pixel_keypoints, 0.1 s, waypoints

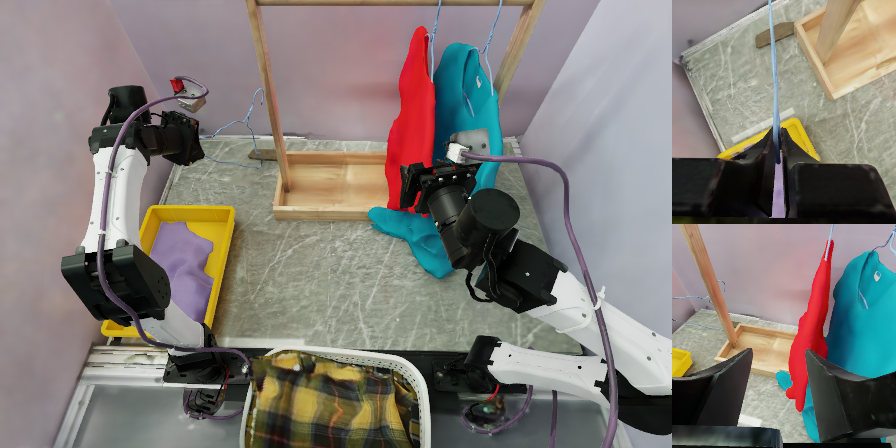R 146 -98 616, -20 -85 50, 98 -17 9, 60. L -316 -167 840, 33 -26 91, 88 43 -20, 3. Camera 884, -2 -56 -83

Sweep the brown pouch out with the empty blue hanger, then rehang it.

R610504501562421500609409501 L325400497366383493360380491
